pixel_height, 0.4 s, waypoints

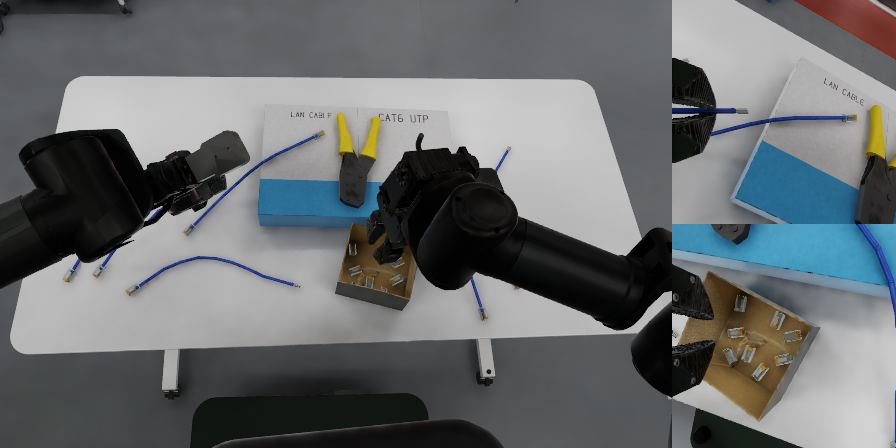R 112 752 286, -17 98 -3, 25 1 -97, 20. L -161 744 414, 20 80 57, 48 42 -77, 4. Camera 862, 6 92 40, 100 -6 0

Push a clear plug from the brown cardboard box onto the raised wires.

R375248110500500500501 L257187145522533529496
